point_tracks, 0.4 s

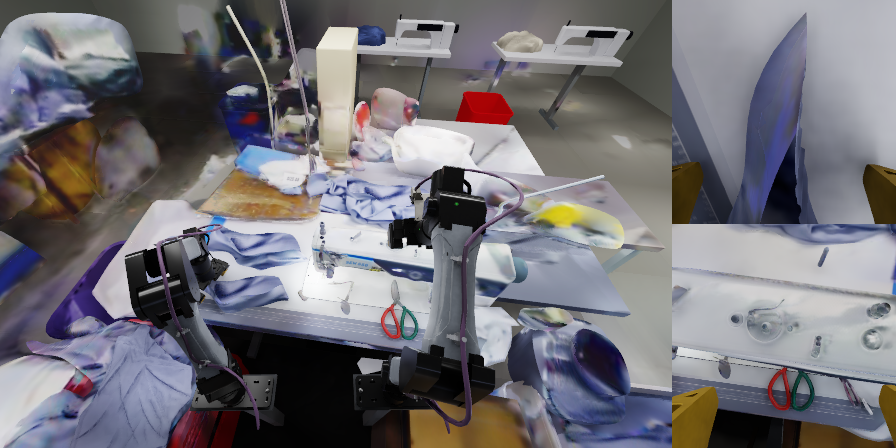R 199 38 648, 0 24 97, 100 -2 0, 93. L -429 211 895, -16 61 77, 37 -69 62, 93. Camera 828, 1 -66 -75
0: (433.6, 228.7, 0.531)
1: (393.3, 239.6, 0.648)
2: (438.8, 238.9, 0.648)
10: (202.7, 268.6, 0.802)
11: (221.6, 272.2, 0.930)
12: (199.4, 299.7, 0.860)

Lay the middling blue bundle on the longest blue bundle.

10: (202.8, 268.5, 0.803)
11: (216.3, 278.8, 0.913)
12: (205.8, 291.8, 0.880)
